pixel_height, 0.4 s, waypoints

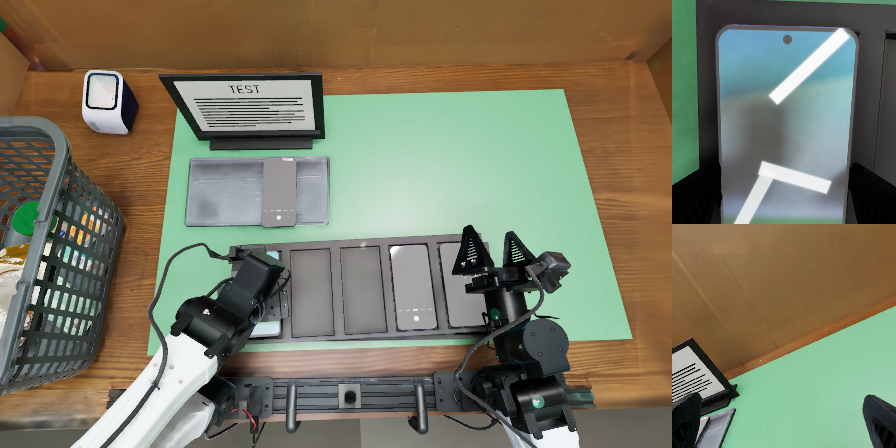R 257 598 188, -7 0 100, 88 48 6, 95. L -145 729 115, -2 93 36, 100 0 6, 76. Camera 791, 0 94 33, 100 0 0

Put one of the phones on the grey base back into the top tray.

L260294056500501501514
